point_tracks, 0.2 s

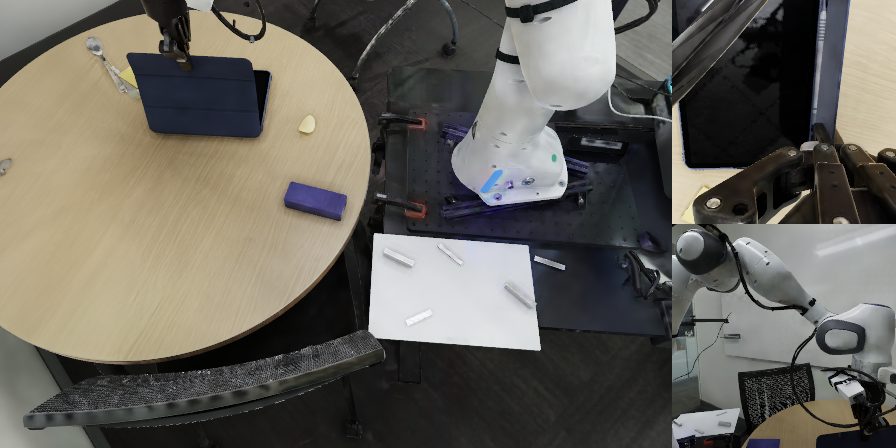R -300 -322 924, 2 54 84, -5 84 -54, 3. Camera 848, 0 -46 -89
0: (166.6, 7.1, 0.823)
1: (187.5, 59.3, 0.930)
2: (185.0, 66.8, 0.918)

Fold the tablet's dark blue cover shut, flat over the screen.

0: (170.8, -4.0, 0.862)
1: (187.4, 54.0, 0.957)
2: (185.0, 58.9, 0.944)
